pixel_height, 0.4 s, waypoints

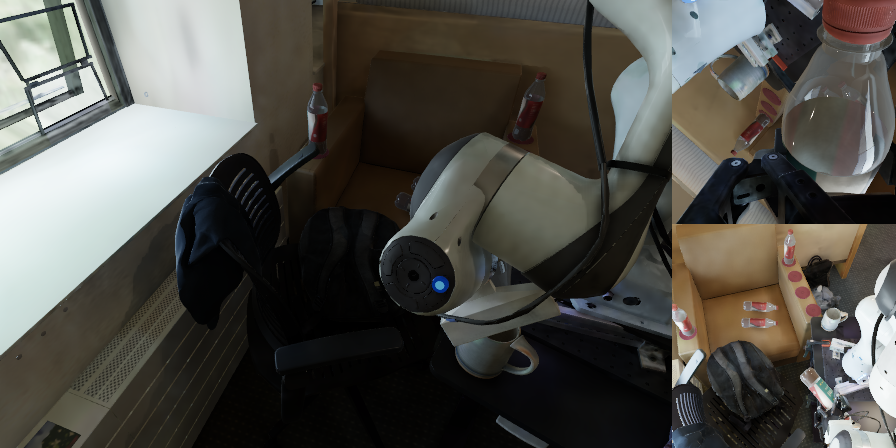R 248 433 451, 52 53 67, -77 63 9, 62. Camera 588, 1 65 76, 100 -1 0

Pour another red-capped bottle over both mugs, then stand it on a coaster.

R485248154499501500460
